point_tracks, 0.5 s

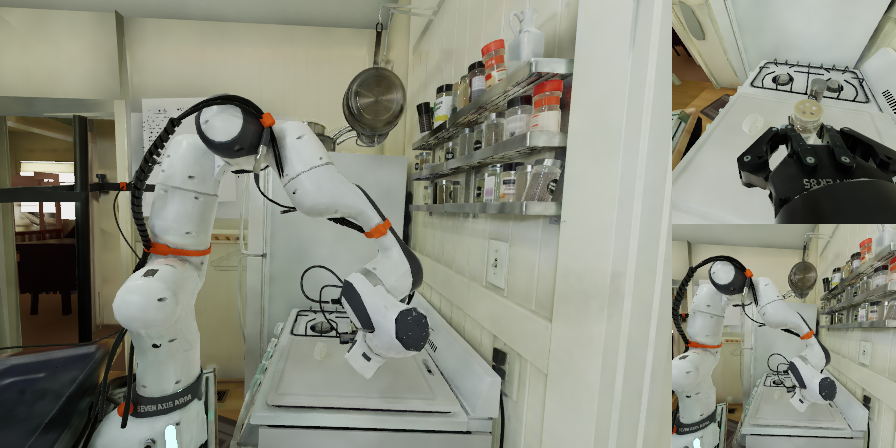R 58 322 730, -21 42 88, 98 2 22, 36. Camera 510, 5 -100 -7
0: (370.1, 336.2, 0.624)
1: (346.9, 338.3, 0.724)
2: (365.7, 336.8, 0.736)

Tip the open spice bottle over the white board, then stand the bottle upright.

0: (372.2, 337.7, 0.628)
1: (354.5, 339.5, 0.732)
2: (361.2, 339.0, 0.736)
